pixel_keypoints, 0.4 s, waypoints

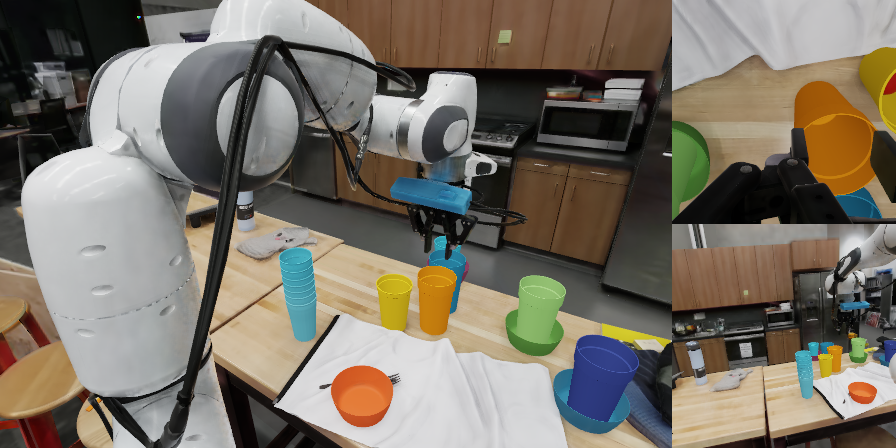R 210 54 793, 5 89 46, -79 -25 56, 42. Camera 660, -5 -90 -43

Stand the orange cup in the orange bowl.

R627505581629583582606568576
